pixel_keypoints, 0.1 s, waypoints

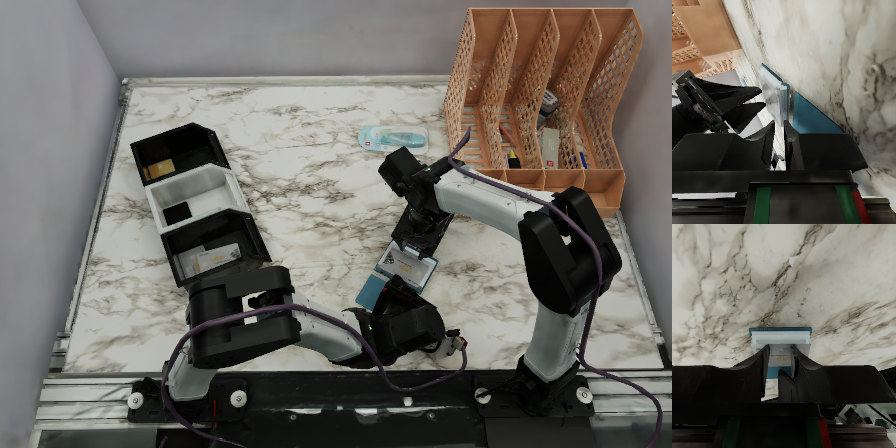R 156 47 1022, 13 30 95, 86 44 -26, 34. L 120 117 988, 41 -37 84, -28 82 50, 15. Camera 955, 0 -49 -87

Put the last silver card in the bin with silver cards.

R579513511568533508590548509 L541638501560598499565581502
